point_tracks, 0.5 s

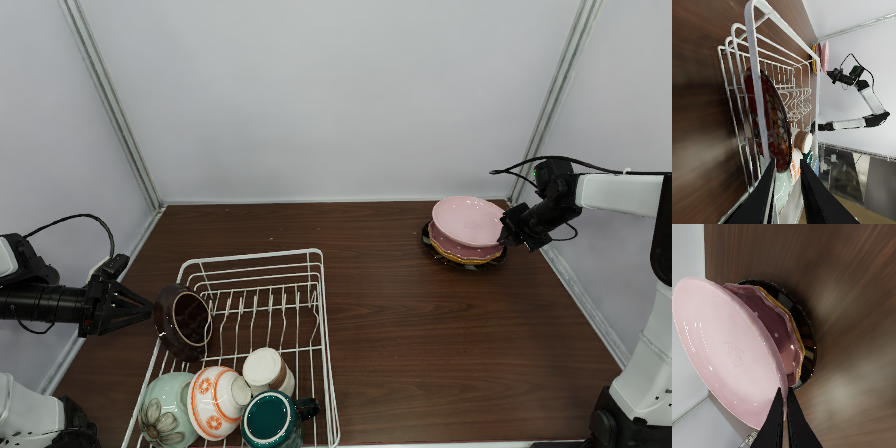R 397 39 822, -23 41 89, 45 85 -27, 3. L -341 154 614, 85 21 49, 49 -65 -58, 22. Camera 657, -1 -77 -63
0: (540.6, 219.4, 0.716)
1: (499.9, 236.3, 0.825)
2: (505.7, 244.8, 0.819)
10: (60.6, 304.1, 0.555)
11: (146.2, 304.1, 0.602)
12: (142.1, 316.3, 0.626)

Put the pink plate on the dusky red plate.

0: (534.1, 226.8, 0.737)
1: (496.0, 243.2, 0.846)
2: (500.9, 250.2, 0.841)
10: (70.7, 302.0, 0.560)
11: (155.0, 301.5, 0.611)
12: (150.2, 312.9, 0.635)
